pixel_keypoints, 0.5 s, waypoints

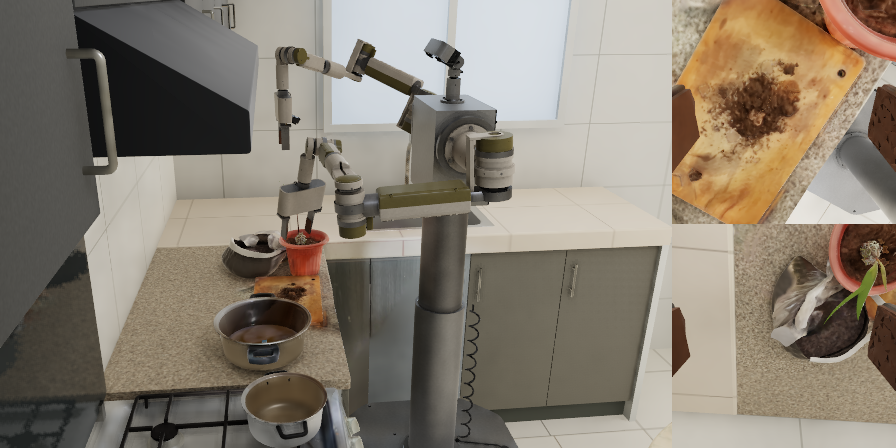R -180 -280 2206, 0 94 35, 18 34 -92, 84. L -124 24 1978, -16 82 54, 81 -21 55, 80. Camera 912, 0 -94 -34

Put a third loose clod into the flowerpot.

R448328500447375498450385502 L452463447464510446433522442
